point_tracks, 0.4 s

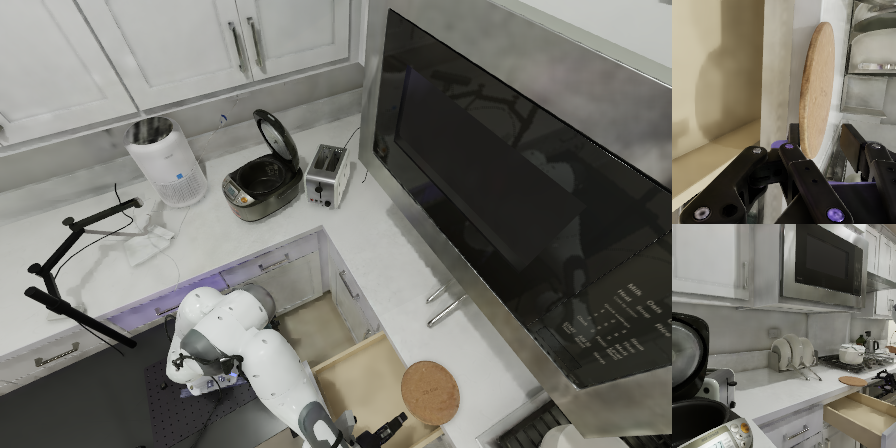R 192 587 937, 77 -21 61, 30 -72 -63, 36. Camera 1136, -1 -59 -81
0: (372.0, 444.9, 0.864)
1: (395.9, 422.2, 0.955)
2: (403.9, 416.1, 0.919)

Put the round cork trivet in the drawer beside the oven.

0: (378.1, 436.9, 0.891)
1: (400.8, 415.6, 0.981)
2: (408.6, 409.5, 0.946)
